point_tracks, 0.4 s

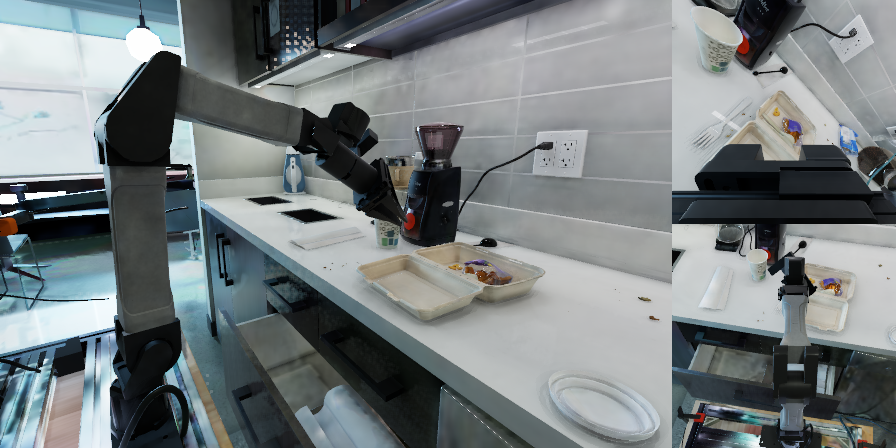R 125 -8 655, 74 45 50, 67 -49 -56, 13. Camera 287, -1 -97 -23
0: (355.9, 189.0, 0.595)
1: (393.6, 223.9, 0.664)
2: (406.6, 215.5, 0.645)

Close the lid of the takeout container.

0: (331.5, 203.9, 0.571)
1: (376.5, 239.3, 0.631)
2: (384.8, 231.0, 0.623)
